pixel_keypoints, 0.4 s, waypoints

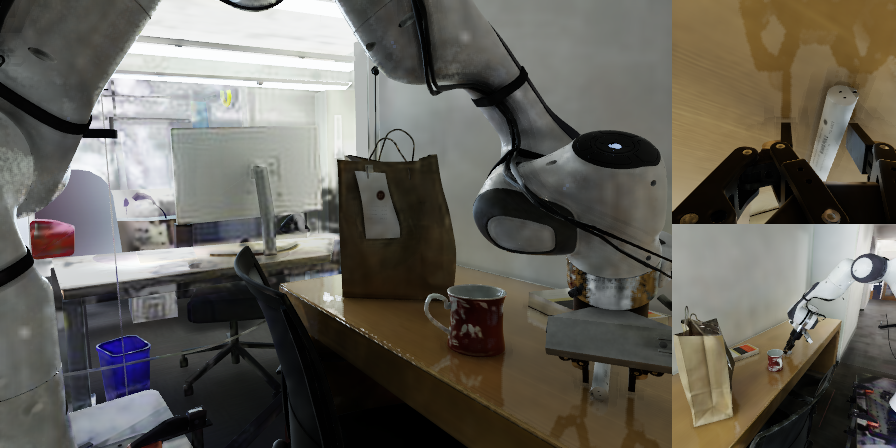R 362 203 590, 30 80 51, -84 -2 54, 48. Camera 297, -3 -99 -12

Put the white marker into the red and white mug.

R763630505775728523751721487
